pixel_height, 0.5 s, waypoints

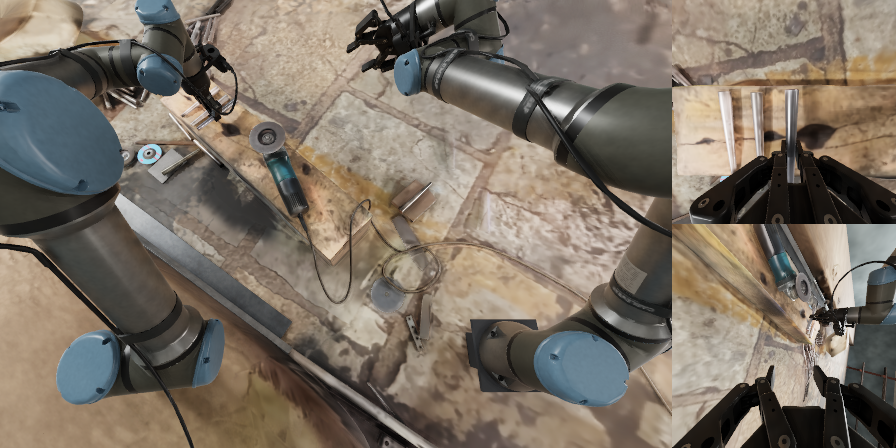R 53 531 627, -76 64 12, -64 -77 10, 60. L -376 702 599, 0 100 0, 74 0 -68, 15. Camera 873, 0 94 33, 100 0 0

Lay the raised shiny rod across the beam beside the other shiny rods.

R358058342500500500501 L216117161500500500485
